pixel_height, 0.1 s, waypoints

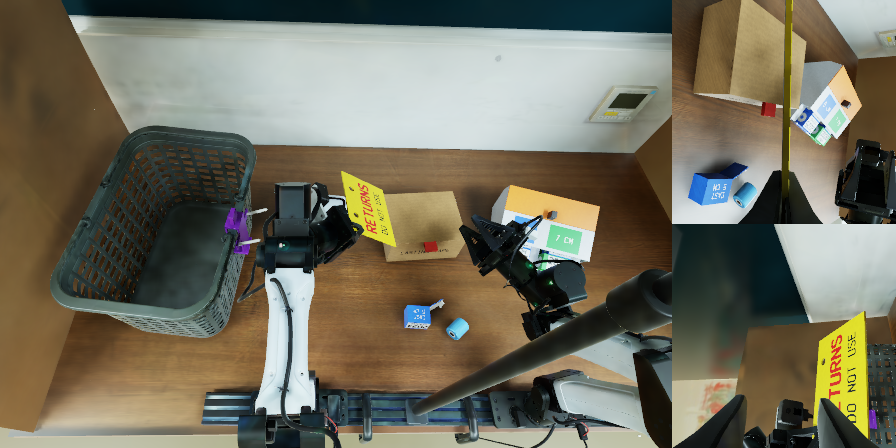R 300 669 426, -67 -18 72, -25 97 1, 38. L 67 659 407, 65 55 52, 56 -81 16, 3. Camera 940, 3 84 54, 100 -4 0

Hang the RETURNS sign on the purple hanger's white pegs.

R471227268499499500501 L338228298513509520498
